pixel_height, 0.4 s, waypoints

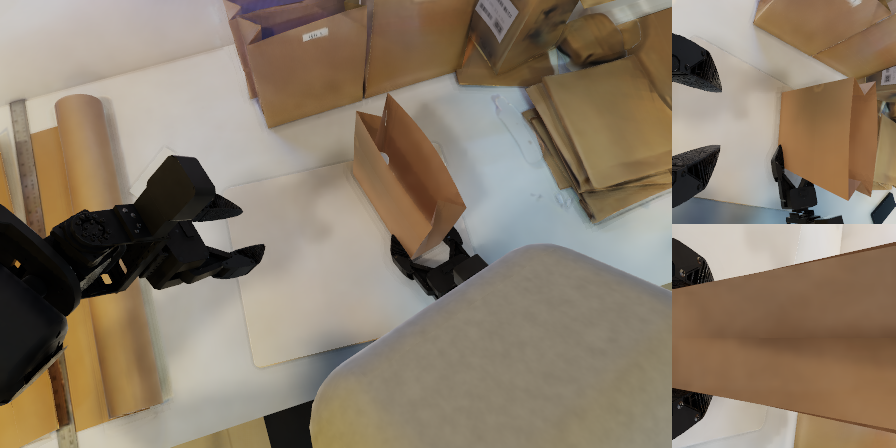R 142 878 237, -44 41 80, 87 -3 49, 69. L -119 622 164, 50 80 33, 55 0 -83, 54. Camera 909, 0 96 27, 100 0 0

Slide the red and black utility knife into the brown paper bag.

R410229023498500503459 L249230287500500500501
